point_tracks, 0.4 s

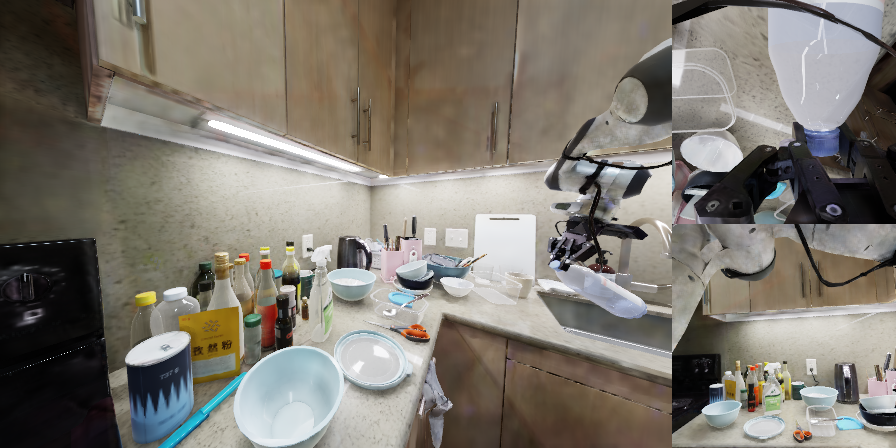R 741 138 626, -36 92 16, -19 10 -98, 31. Camera 391, 0 -100 -7
0: (579.1, 232.5, 0.607)
1: (551.4, 263.0, 0.651)
2: (566.3, 267.8, 0.601)

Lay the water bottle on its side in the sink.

0: (593.5, 255.9, 0.618)
1: (587.7, 289.7, 0.639)
2: (595.9, 292.3, 0.619)
